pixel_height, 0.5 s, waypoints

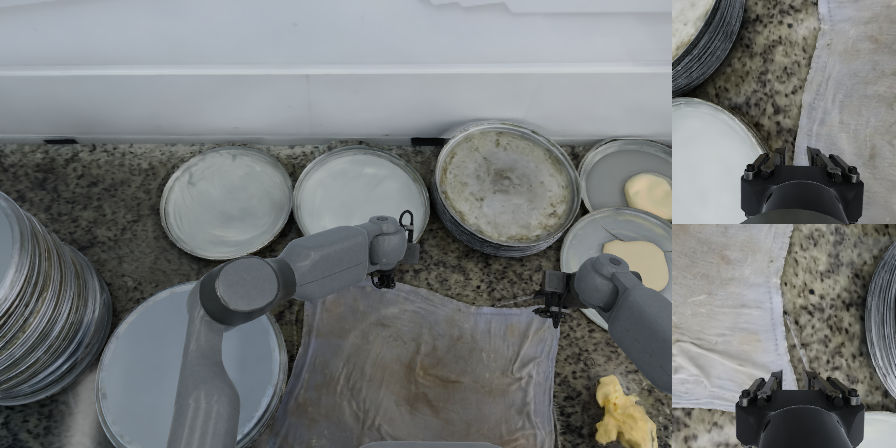R 470 1232 428, -7 98 18, 13 -17 98, 31. L 134 1229 495, 20 97 14, -12 17 -98, 31. Camera 1268, 0 89 46, 100 0 0

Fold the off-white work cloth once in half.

R532308013500500500499 L390281016500500500499
